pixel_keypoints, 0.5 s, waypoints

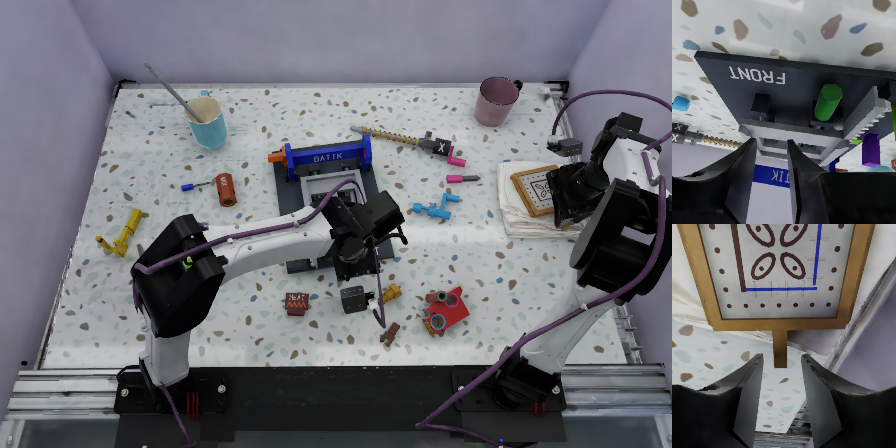R 473 -11 1024, -4 29 95, 97 -22 11, 38. L 32 25 976, 12 19 97, -97 22 8, 28. Camera 949, 0 -48 -88

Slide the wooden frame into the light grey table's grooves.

R758465506711500504740490506 L475456506490505492507486493
